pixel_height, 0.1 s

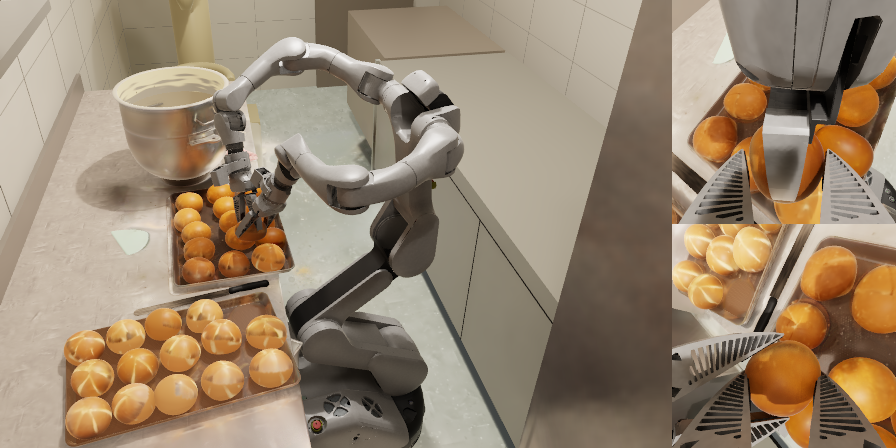R -275 1096 1588, 17 89 -42, -66 42 63, 87. L -267 1100 1578, -45 86 22, 69 18 70, 101. Base. Camera 1227, 0 56 83, 100 0 0

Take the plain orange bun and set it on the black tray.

R250226132500500500498 L253229127500500500487 B500500500
